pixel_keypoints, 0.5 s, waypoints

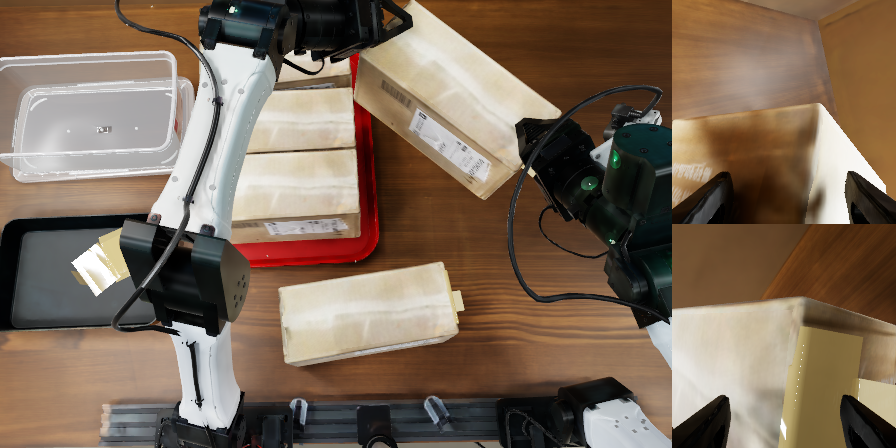R 241 -100 689, -27 -59 76, 57 54 62, 56. L 67 -248 717, 82 -16 56, 56 -1 -83, 55. Camera 920, -2 -30 -95

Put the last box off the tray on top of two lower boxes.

R709382500619290476647341494 L417219469523196457489231469
